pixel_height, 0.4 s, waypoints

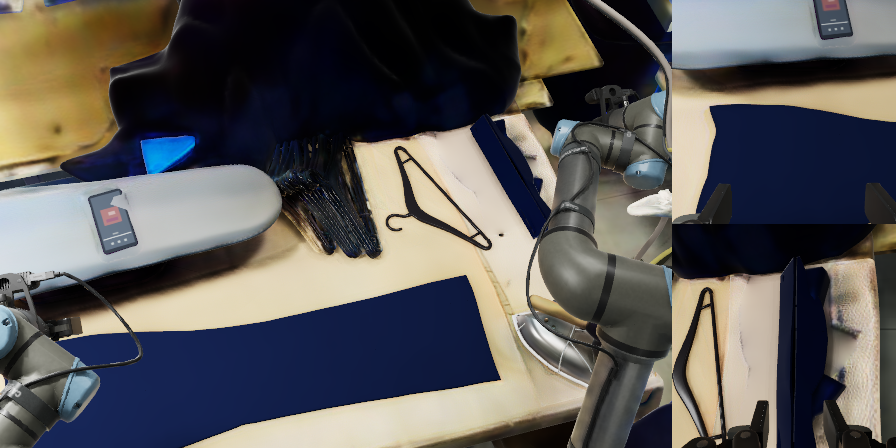R 515 1472 1192, -44 82 36, 88 32 35, 40. L -491 1263 622, -10 89 45, 97 -1 23, 87. Camera 1683, 0 83 56, 100 0 0

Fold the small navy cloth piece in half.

done
